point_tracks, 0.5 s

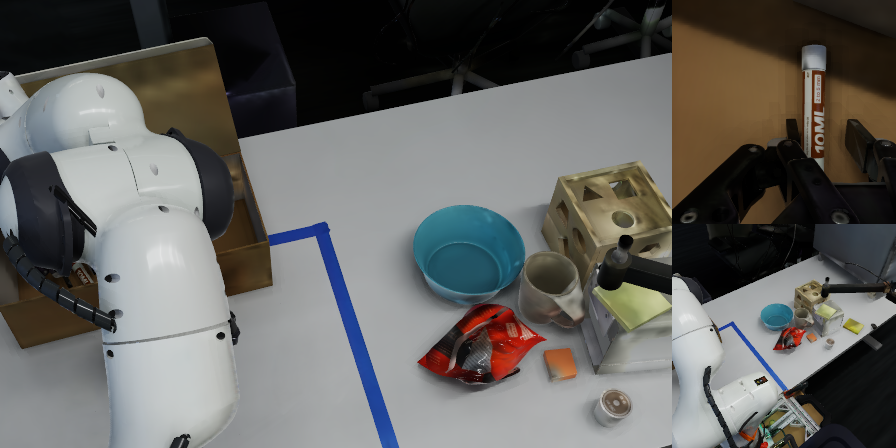R -412 79 1339, 20 79 57, -80 47 -37, 40. Camera 1129, 0 -62 -79
0: (49.2, 213.5, 1.271)
1: (95.8, 264.4, 1.351)
2: (61.5, 282.9, 1.328)

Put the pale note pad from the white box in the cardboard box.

0: (40.2, 191.8, 1.229)
1: (88.8, 245.5, 1.309)
2: (53.6, 264.2, 1.287)
